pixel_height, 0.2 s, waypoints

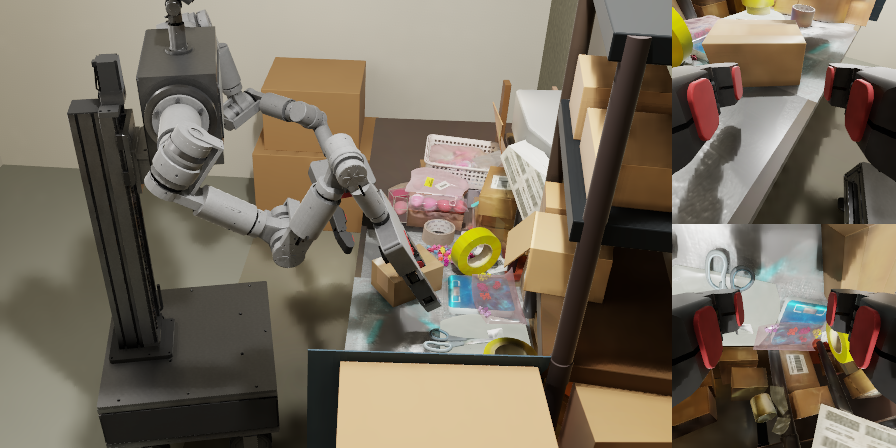R 218 1166 1445, 42 86 28, -21 -21 95, 106. L 95 1234 1717, 34 43 -84, -93 1 -37, 106. Base. Camera 1311, 0 56 83, 100 0 0

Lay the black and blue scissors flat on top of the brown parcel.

R433302118486513503500 L368238082 B500500500
